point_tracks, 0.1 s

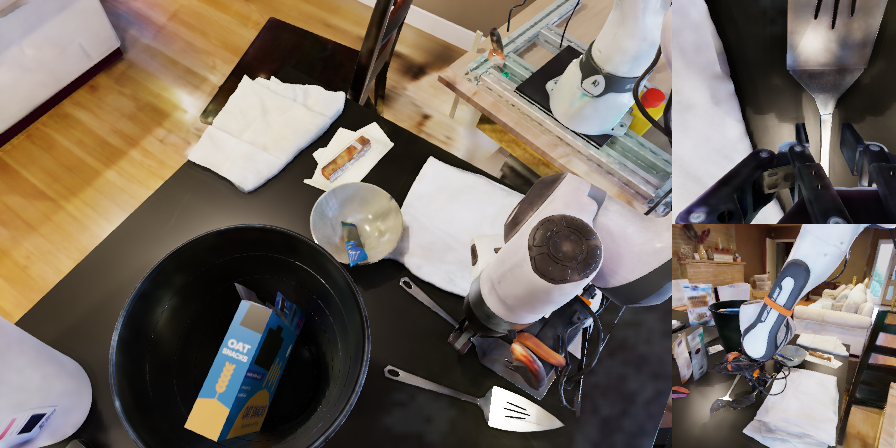R 219 176 723, 0 44 90, -69 65 -32, 30. Camera 737, 0 -46 -89
0: (489.4, 309.6, 0.615)
1: (475.0, 317.8, 0.731)
2: (457.5, 339.5, 0.715)

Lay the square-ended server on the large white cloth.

0: (488.5, 309.8, 0.621)
1: (474.4, 318.5, 0.736)
2: (457.4, 340.3, 0.720)
